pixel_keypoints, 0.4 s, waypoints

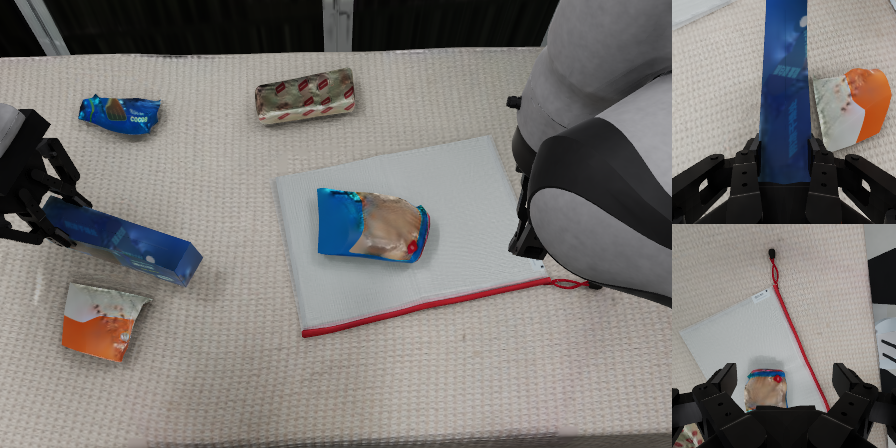R 189 -17 664, 1 42 91, -19 89 -41, 85. L -324 -3 806, 41 52 75, -32 85 -41, 35. Camera 824, 0 -41 -91

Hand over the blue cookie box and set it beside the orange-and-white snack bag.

R724383497690406499682550496 L180436564248523567256503548
